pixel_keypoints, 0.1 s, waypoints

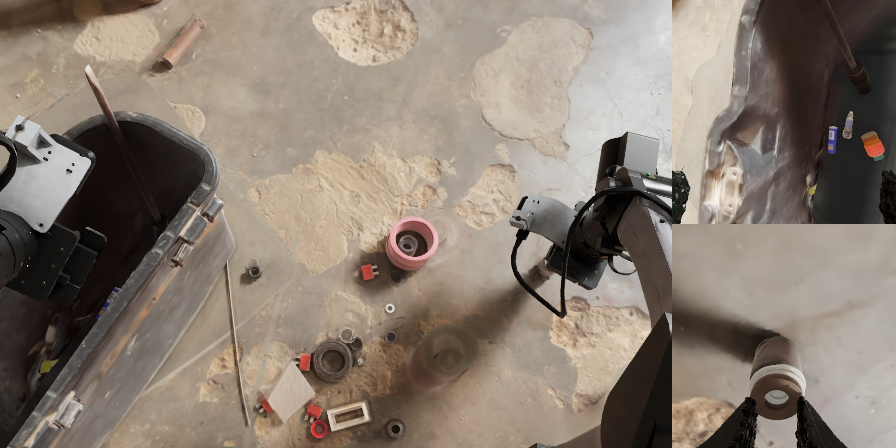R 322 52 851, 0 31 95, 50 -82 26, 22. L -287 -2 570, -18 -20 96, 85 47 25, 93. Camera 877, 0 -32 -95

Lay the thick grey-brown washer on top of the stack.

R761521502722571503731543500 L153540500258539501143451500
